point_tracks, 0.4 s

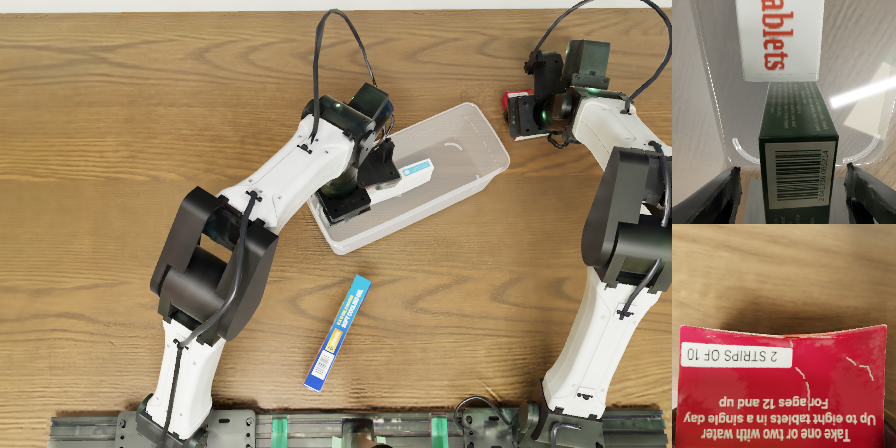R 342 -198 1005, -9 -18 98, 98 -17 6, 68. L 0 -30 904, -1 34 94, 43 85 -30, 48. Camera 900, 0 -32 -95
0: (559.6, 112.0, 0.887)
1: (503.7, 116.8, 1.002)
2: (551.1, 109.2, 1.007)
10: (336.9, 173.9, 0.791)
11: (345.5, 223.4, 0.894)
12: (327.3, 187.7, 0.914)

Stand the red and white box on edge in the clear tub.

0: (572.4, 106.9, 0.840)
1: (512.2, 108.0, 0.952)
2: (559.4, 99.5, 0.958)
10: (334.7, 167.0, 0.754)
11: (347.4, 214.4, 0.860)
12: (328.3, 176.5, 0.878)
